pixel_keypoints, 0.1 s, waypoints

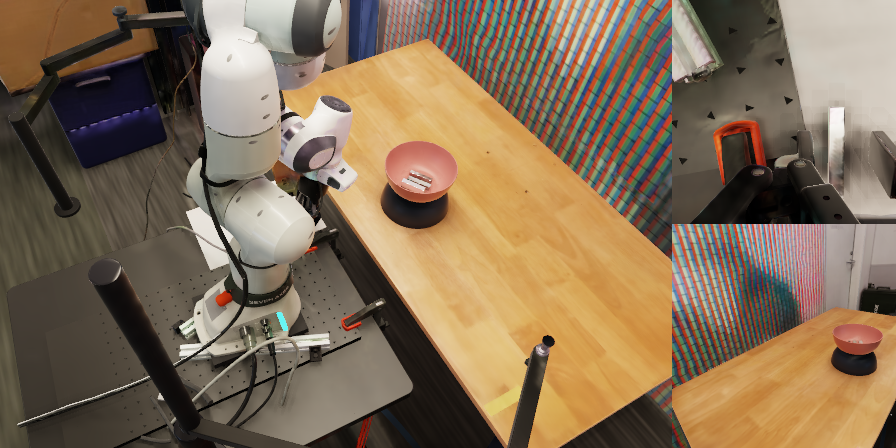R -84 -1 1373, -25 71 66, -25 -70 67, 35. Camera 1079, 0 -62 -79

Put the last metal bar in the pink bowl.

R475448503467513505463493502
